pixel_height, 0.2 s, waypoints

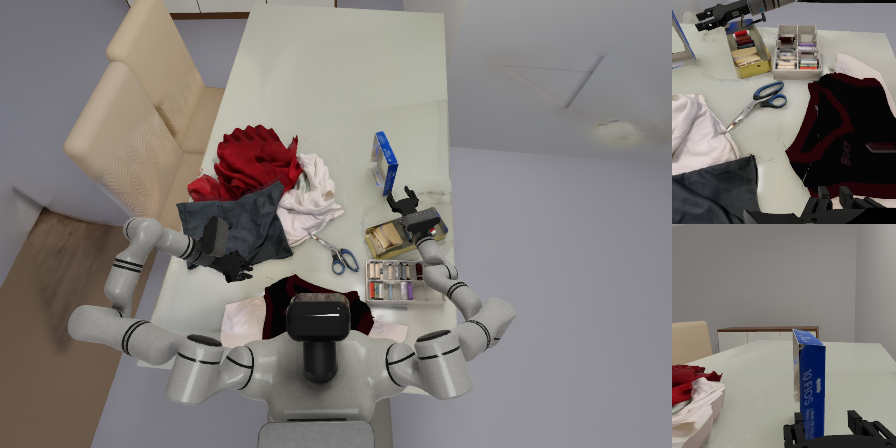R 201 1102 711, -28 17 95, 96 0 28, 52. L -253 1059 416, 57 82 1, 1 0 -100, 16. Camera 1221, 0 88 47, 100 0 0

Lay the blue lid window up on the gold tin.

R397191122505499501501 L248272162500500500501
